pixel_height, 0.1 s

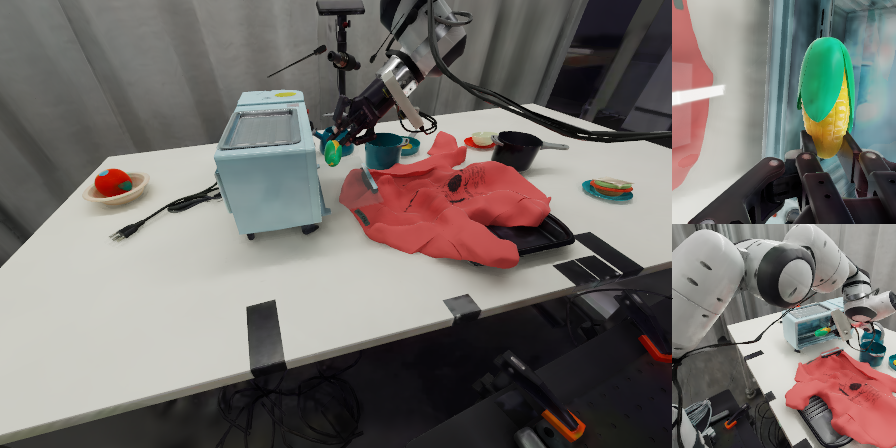R -12 257 642, -74 62 -27, -60 -79 -15, 24. Camera 399, -2 62 78, 100 4 0

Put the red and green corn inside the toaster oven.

R333138157501496508476
